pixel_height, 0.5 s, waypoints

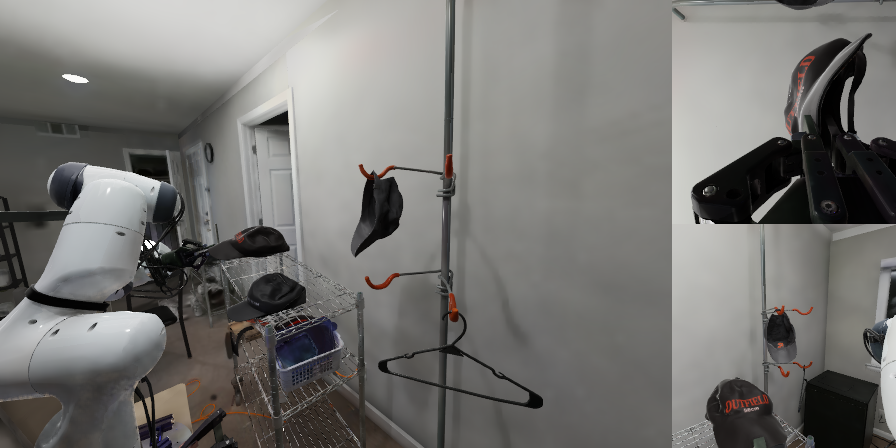R -478 209 876, 95 -26 19, 26 96 4, 9. Camera 444, -1 15 99, 100 4 0

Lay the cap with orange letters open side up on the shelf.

R212248234435518487491
